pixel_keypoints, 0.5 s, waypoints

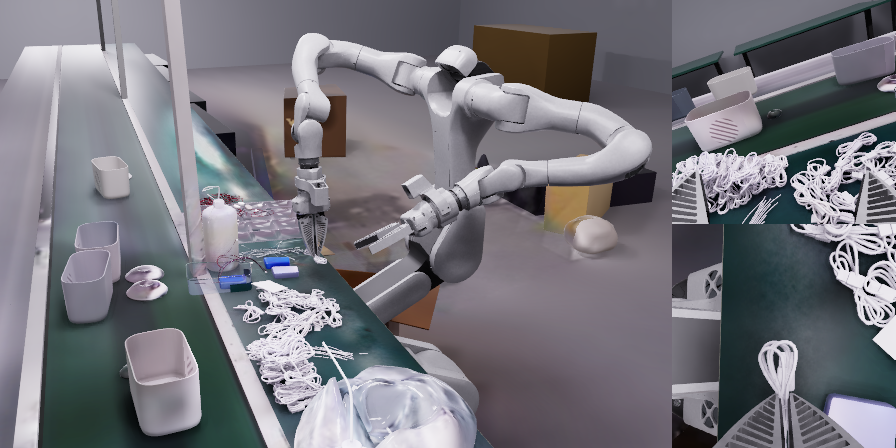R -59 78 1964, 5 97 22, -93 13 -33, 5. L 70 54 1656, -87 45 -19, -23 -4 97, 119. Camera 819, 0 -94 -34

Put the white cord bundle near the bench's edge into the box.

R475475498481537498476539499
